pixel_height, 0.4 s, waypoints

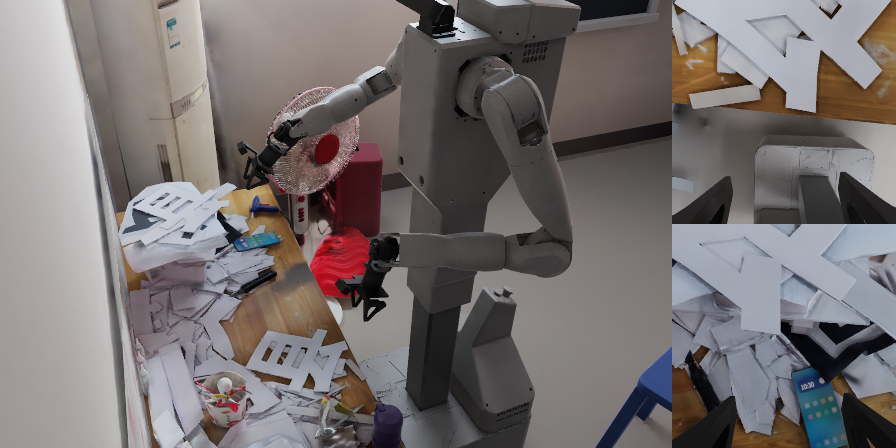R -290 1105 1862, -65 74 -14, -20 1 98, 64. L 72 1265 1408, -28 95 -12, -42 -1 91, 64. Base. Head 0 60. Camera 1411, 0 56 83, 100 0 0

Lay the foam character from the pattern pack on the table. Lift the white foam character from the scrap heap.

R248181306500500500501 L361311146500500500501 B520504500
